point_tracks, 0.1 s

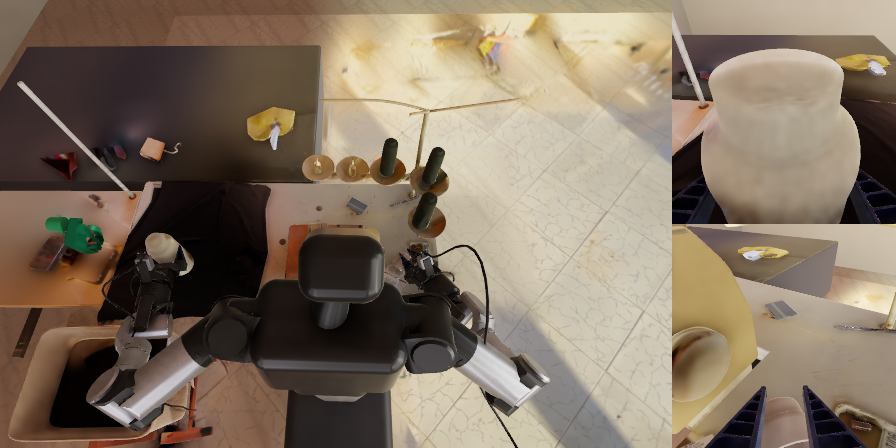R 243 102 1270, -49 -60 63, 85 -48 21, 31. L -567 84 1201, -12 -77 63, 99 -12 4, 90. Camera 1278, -2 -46 -89
0: (427.3, 276.7, 1.194)
1: (399.1, 256.6, 1.264)
2: (411.0, 249.4, 1.275)
10: (158.9, 280.7, 1.126)
11: (182.1, 247.3, 1.203)
12: (148.8, 251.5, 1.198)

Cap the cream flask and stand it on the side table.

0: (427.2, 276.3, 1.187)
1: (394.5, 261.8, 1.265)
2: (415.8, 247.9, 1.281)
10: (158.8, 280.7, 1.126)
11: (176.0, 248.1, 1.202)
12: (155.0, 250.7, 1.199)
